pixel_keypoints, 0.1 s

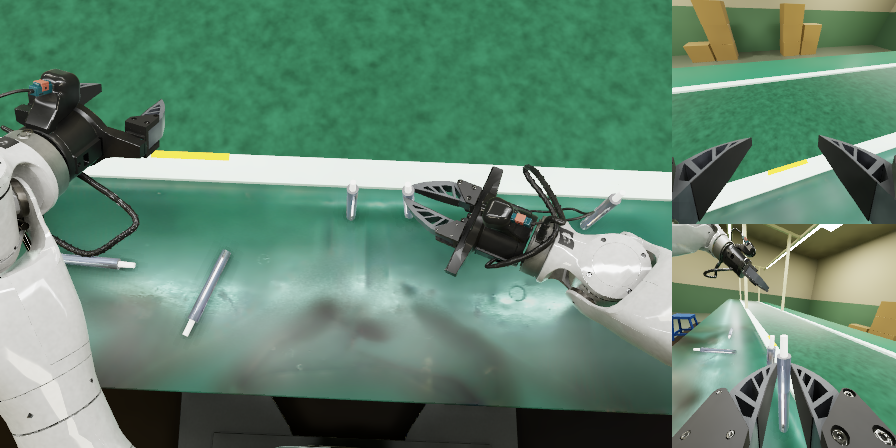R 103 -34 826, -88 -38 27, 44 -88 19, 15. L -252 -148 751, 27 -55 79, 95 28 -13, 90. Camera 889, 0 -32 -95

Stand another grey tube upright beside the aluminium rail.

R655525525572469516578451514
